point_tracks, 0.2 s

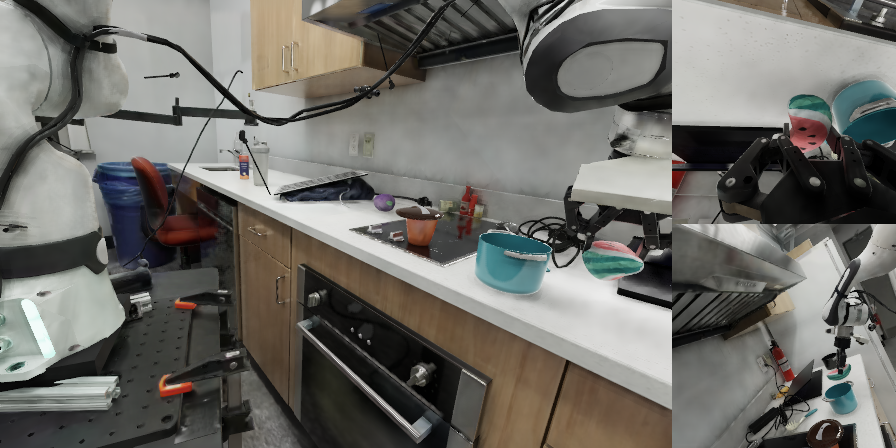R 389 40 422, 25 76 60, -75 -24 61, 51. Camera 233, 5 -96 -26
0: (643.7, 180.3, 0.349)
1: (647.5, 260.1, 0.400)
2: (580.7, 245.1, 0.444)

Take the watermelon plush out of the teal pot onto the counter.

0: (654.3, 208.4, 0.349)
1: (639.2, 277.2, 0.413)
2: (609.5, 270.1, 0.432)
